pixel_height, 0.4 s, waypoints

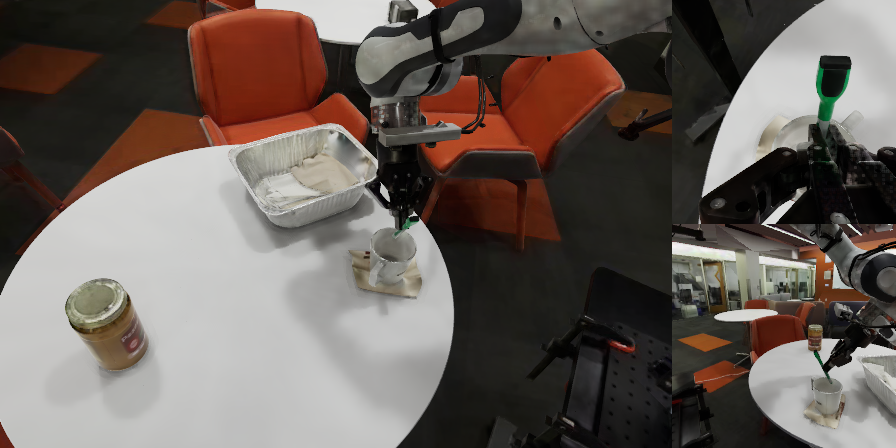R 171 563 562, 15 80 -58, -97 1 -24, 9. Camera 729, 6 72 70, 100 -8 0

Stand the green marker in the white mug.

R396241110501499502491
